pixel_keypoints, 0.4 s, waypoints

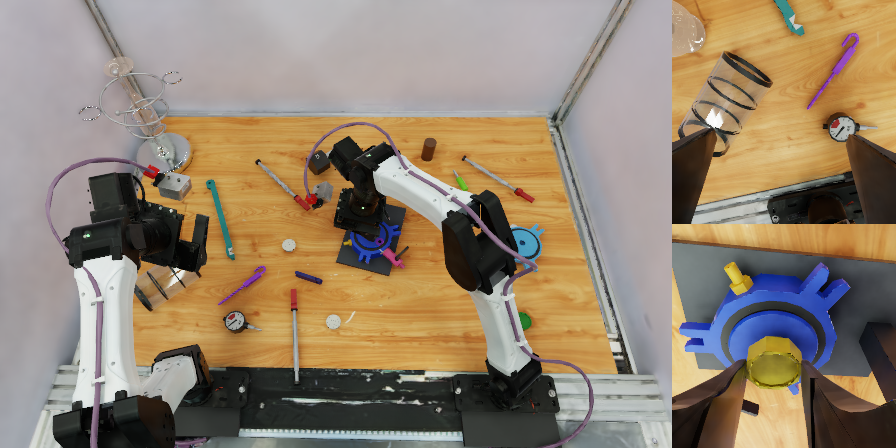R 78 10 1030, -13 46 88, 19 -86 47, 40. L -296 49 854, 18 -6 98, 96 23 -16, 93. Camera 962, -2 -50 -86

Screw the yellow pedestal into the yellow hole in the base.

R544470502532511513537501494 L308551500372549500319528500
